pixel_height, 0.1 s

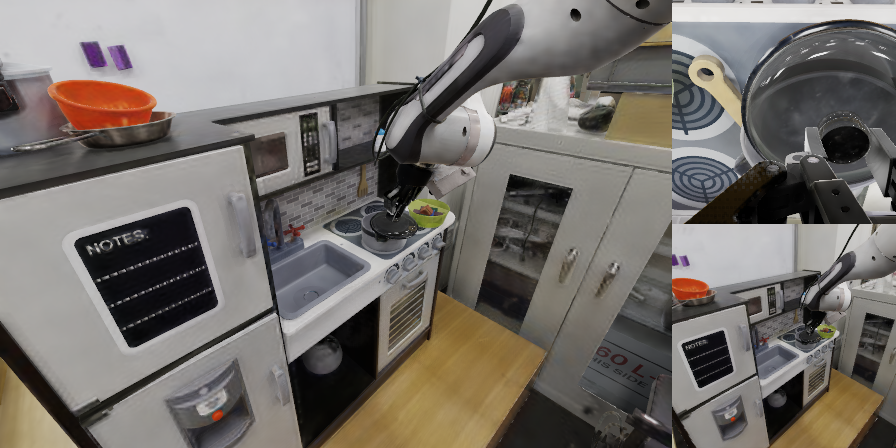R 133 360 689, -23 93 29, -74 3 -68, 30. Camera 530, -2 49 87, 100 4 0

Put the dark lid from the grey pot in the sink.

R392204201500500500470
